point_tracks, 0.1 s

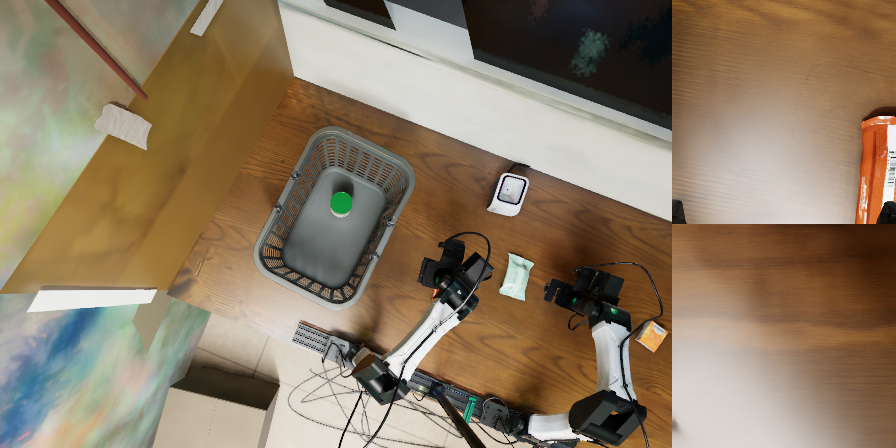R 671 206 1297, 4 -7 100, 94 34 -2, 95. L 267 118 1175, -3 -21 98, 97 25 8, 62. Camera 1390, 0 -14 -99
0: (582.9, 303.6, 1.177)
1: (543.5, 286.8, 1.298)
2: (580.2, 299.9, 1.296)
10: (447.7, 283.0, 1.058)
11: (449.7, 271.5, 1.178)
12: (420.7, 264.2, 1.172)

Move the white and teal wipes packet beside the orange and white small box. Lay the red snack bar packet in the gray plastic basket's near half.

0: (573.8, 301.1, 1.167)
1: (536.9, 282.1, 1.288)
2: (574.2, 296.3, 1.284)
10: (451.1, 289.1, 1.080)
11: (454.2, 279.1, 1.200)
12: (425.6, 271.4, 1.197)
